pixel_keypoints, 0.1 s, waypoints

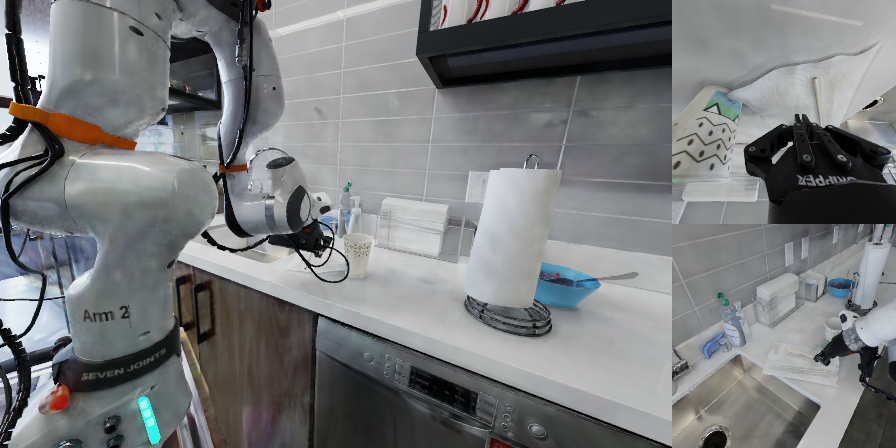R -56 95 830, 21 69 69, -91 -13 40, 9. Camera 313, 5 -97 -22

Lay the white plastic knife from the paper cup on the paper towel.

R472510515485547518479546512
